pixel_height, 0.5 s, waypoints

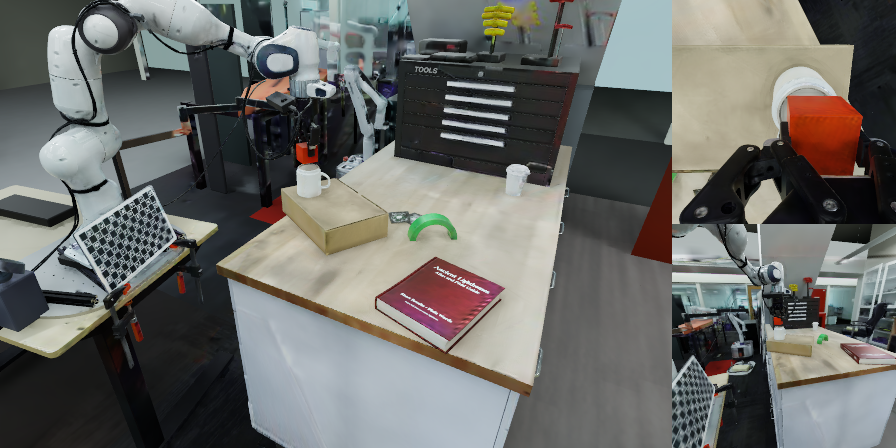R -92 415 1211, -1 100 0, -48 0 88, 52. Camera 642, 0 49 87, 100 1 0

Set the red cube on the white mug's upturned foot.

R307157209500500500459
